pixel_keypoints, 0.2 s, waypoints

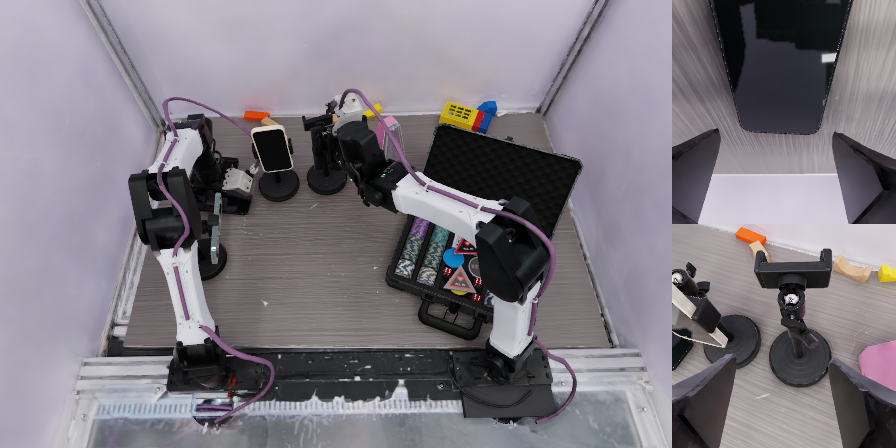R -12 -177 948, -38 -60 70, 92 -30 25, 71. L -342 -84 1123, 4 46 89, -13 88 -45, 86. Camera 965, -3 -50 -87

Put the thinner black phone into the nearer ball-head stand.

R509417528473380526507365517 L357414500367480498378426502
